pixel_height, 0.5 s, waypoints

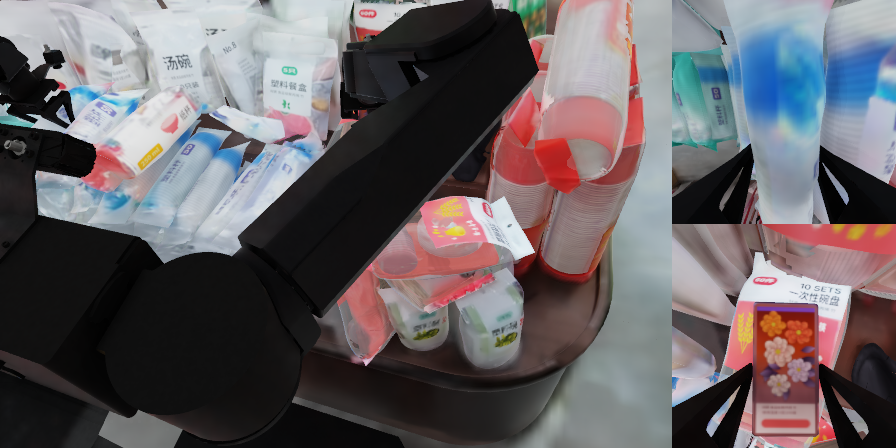R -18 588 749, 3 90 44, 100 0 -8, 74. L -650 514 753, 3 99 10, 95 0 -32, 65. Camera 966, -13 77 63, 99 16 0

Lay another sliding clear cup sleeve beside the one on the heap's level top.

R375115373499499500522 L060128445498500501511
